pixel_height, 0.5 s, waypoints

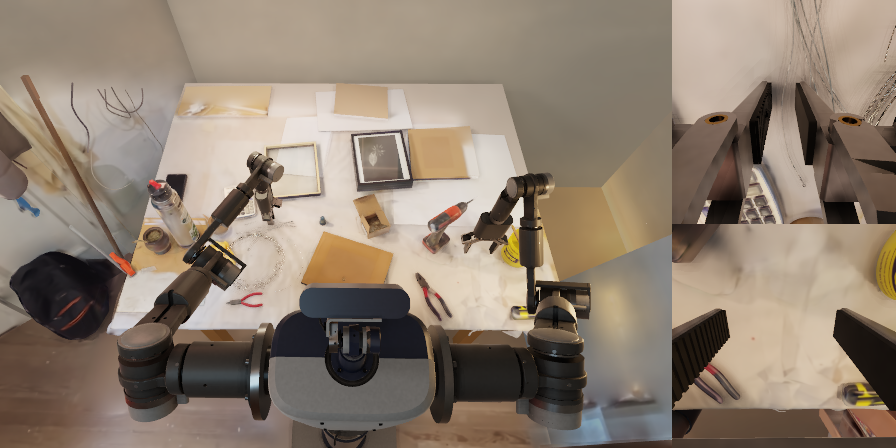R 450 1187 615, -1 100 -3, 100 0 -3, 75. L -256 1278 800, 0 100 0, -5 0 -100, 18. Camera 1293, -1 85 52, 100 1 0

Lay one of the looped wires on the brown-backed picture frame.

R478251106 L273219015500500500501
